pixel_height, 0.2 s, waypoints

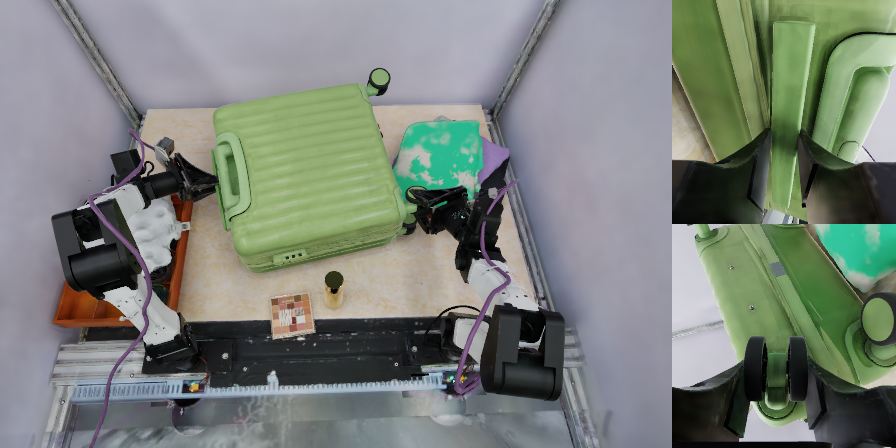R 204 794 481, -43 31 85, 8 95 -30, 45. L -290 810 536, 81 26 52, 30 -96 1, 24. Camera 956, 1 89 46, 100 -1 0

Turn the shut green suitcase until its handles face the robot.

R421183168506492496457 L220194150497507491476
